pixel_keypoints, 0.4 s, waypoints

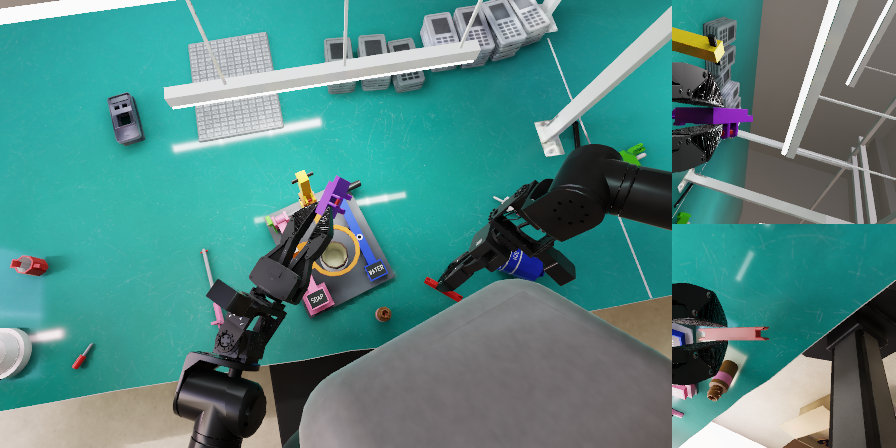R 221 127 799, -49 61 62, -44 44 -78, 12. L -23 -24 649, 50 -85 15, 82 41 -39, 16. Camera 861, 0 -27 -96

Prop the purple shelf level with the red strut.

R681493475623527458620527468 L450570500491483505482476495
